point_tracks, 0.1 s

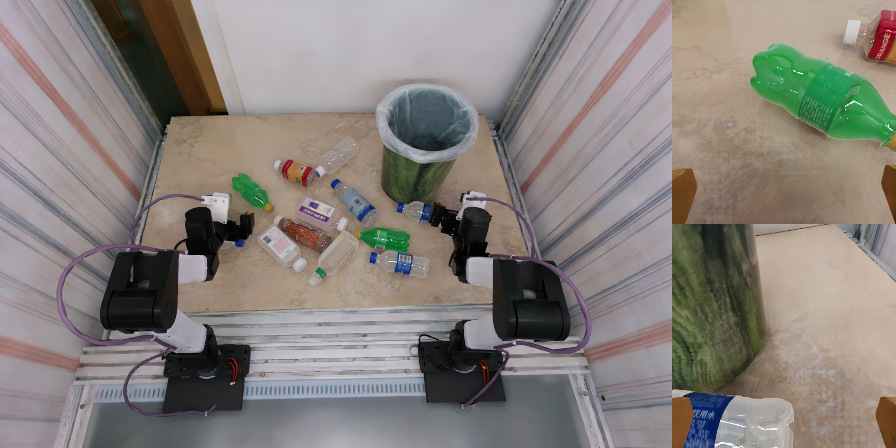R 331 -39 1026, 13 -58 81, 98 20 -1, 93. L -295 -31 1044, 10 -53 85, 99 10 -5, 93. Camera 969, 0 -49 -87
0: (463.7, 236.0, 0.929)
1: (437.0, 205.4, 1.027)
2: (477.7, 213.8, 1.026)
10: (213.6, 237.0, 0.942)
11: (249.6, 215.1, 1.041)
12: (209.8, 210.9, 1.046)

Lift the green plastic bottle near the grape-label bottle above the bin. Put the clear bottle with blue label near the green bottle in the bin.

0: (463.8, 237.7, 0.926)
1: (436.1, 208.1, 1.026)
2: (475.6, 218.7, 1.030)
10: (214.2, 235.1, 0.939)
11: (249.4, 214.2, 1.041)
12: (209.4, 212.4, 1.047)
